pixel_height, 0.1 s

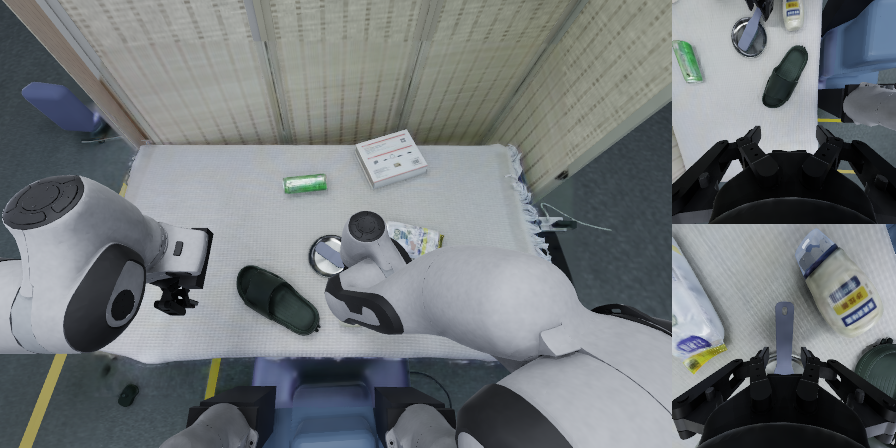R 60 836 209, -1 100 0, -58 -1 -82, 50. L -269 582 122, 3 100 -3, -1 -3 -100, 85. Camera 887, 1 92 39, 100 -1 0

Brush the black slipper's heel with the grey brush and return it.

R354269050500500499501
